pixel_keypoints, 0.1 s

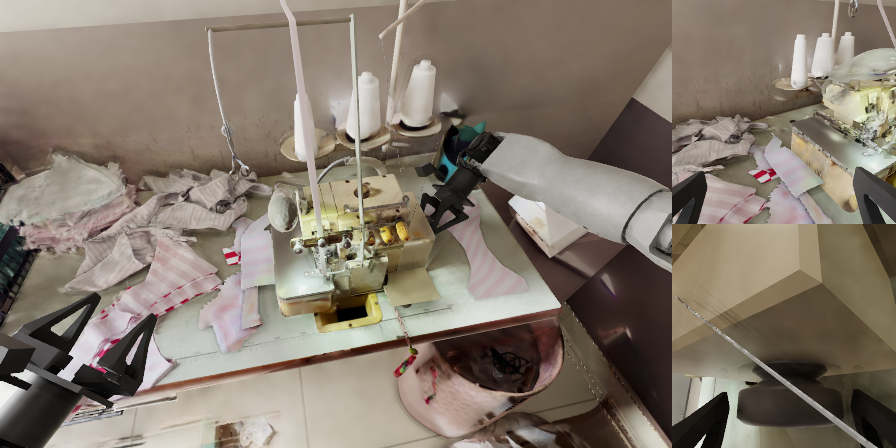R 208 3 749, -62 78 3, -14 -15 98, 76. L -274 112 419, 33 -71 62, 94 25 -22, 89. Base. Head -10 50. Camera 622, 0 -65 -76

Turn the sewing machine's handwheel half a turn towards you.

R623443502597508515583501488 L200783500319651502252614500 B500500500
